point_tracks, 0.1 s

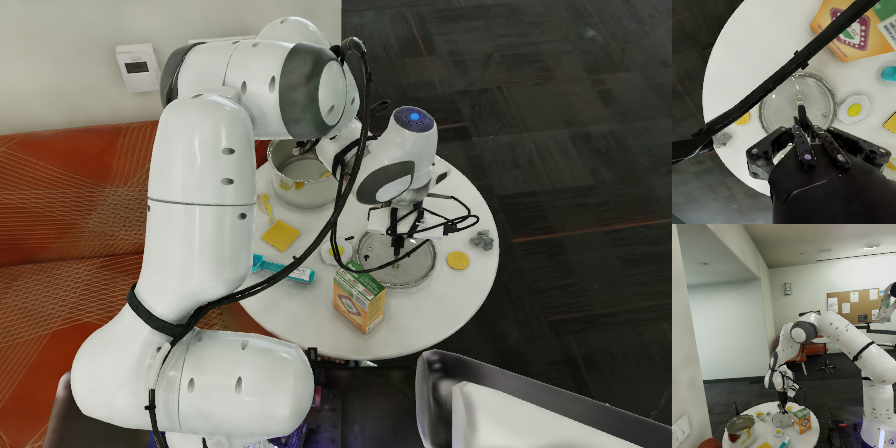R 127 35 1333, 0 61 79, -99 -11 9, 15. Camera 1125, 0 -62 -78
0: (402.6, 204.0, 1.238)
1: (406.3, 241.9, 1.332)
2: (389.6, 239.9, 1.335)

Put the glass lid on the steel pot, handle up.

0: (403.0, 199.6, 1.228)
1: (403.2, 237.7, 1.322)
2: (393.4, 236.6, 1.324)
